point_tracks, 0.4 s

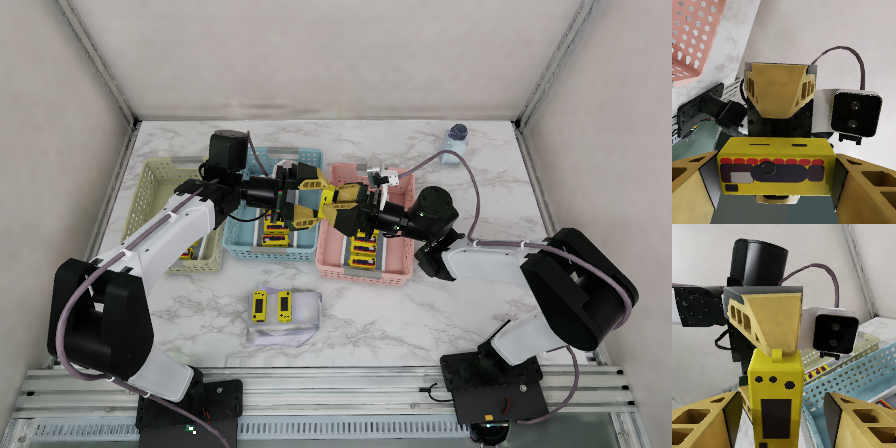R -12 -41 729, -97 -26 1, 15 -55 82, 51. L -25 -43 727, 98 12 18, 20 -81 -55, 60. Camera 856, 1 -51 -86
0: (392.1, 218.3, 0.728)
1: (326.4, 211.9, 0.700)
2: (332.8, 192.7, 0.758)
10: (257.1, 192.1, 0.706)
11: (326.4, 181.9, 0.705)
12: (318.8, 218.3, 0.749)

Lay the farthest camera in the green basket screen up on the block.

0: (392.3, 218.5, 0.727)
1: (328.3, 207.8, 0.712)
2: (331.1, 198.0, 0.742)
10: (257.1, 192.1, 0.706)
11: (325.8, 184.5, 0.708)
12: (319.2, 215.8, 0.746)
